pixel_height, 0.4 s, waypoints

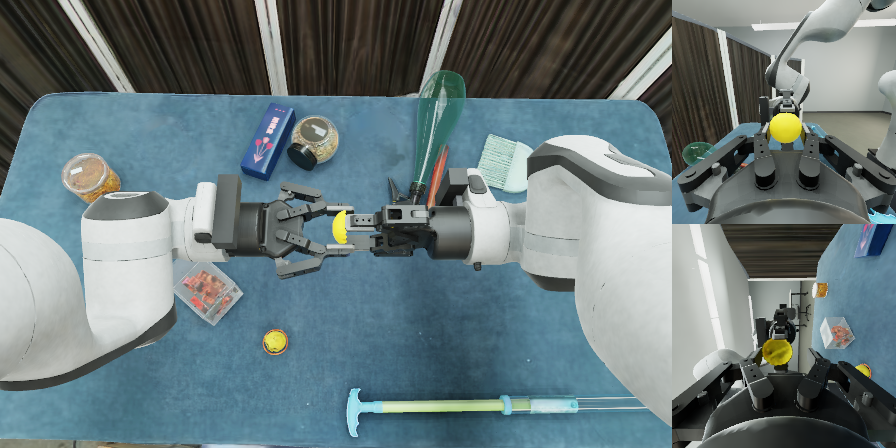R 26 596 218, -100 0 -1, 0 100 -1, 70. L 12 589 222, 100 0 0, 0 1 -100, 45. Camera 844, 1 93 36, 100 -1 0

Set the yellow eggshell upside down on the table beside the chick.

R358231250501500500499 L340232248499500500460
